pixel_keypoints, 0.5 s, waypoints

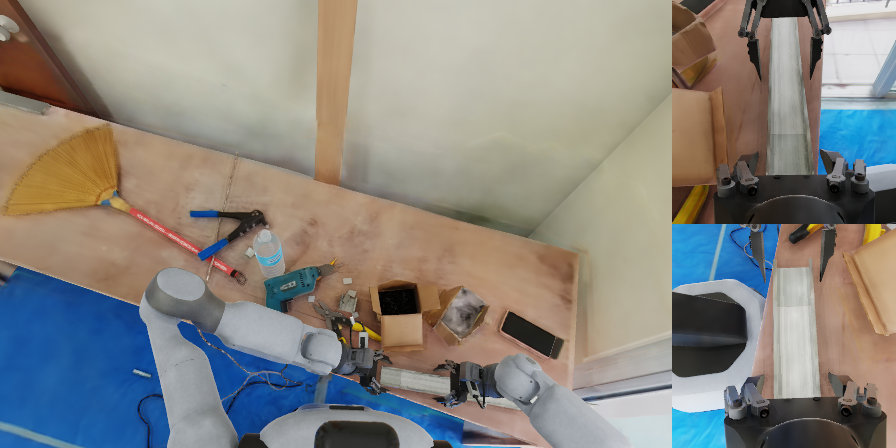R 274 445 1142, -44 35 83, 16 -88 46, 73. L 148 424 1143, 62 45 64, -15 87 -46, 71. Camera 1242, 2 -46 -89

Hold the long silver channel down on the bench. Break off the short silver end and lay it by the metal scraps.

R627737507596763508598715505 L529714507552751509555705505
